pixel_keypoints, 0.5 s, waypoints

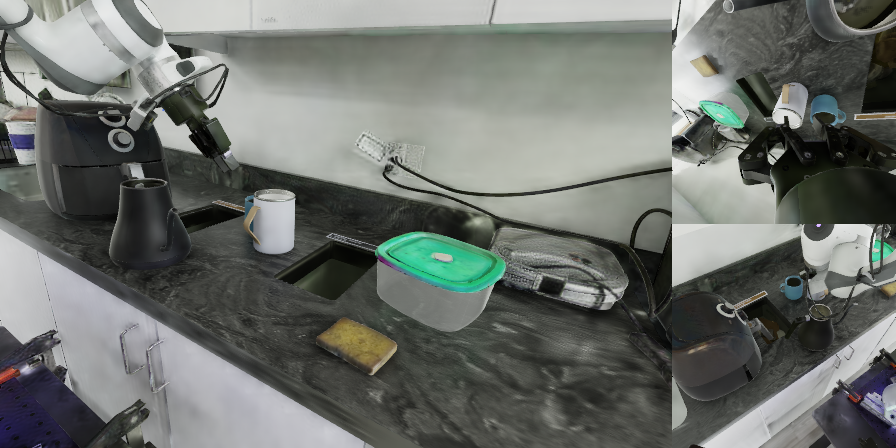R -229 -124 704, 48 78 39, -58 -4 81, 49. Camera 336, 8 -93 -35

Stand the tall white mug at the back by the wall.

R386360534427428574417420559
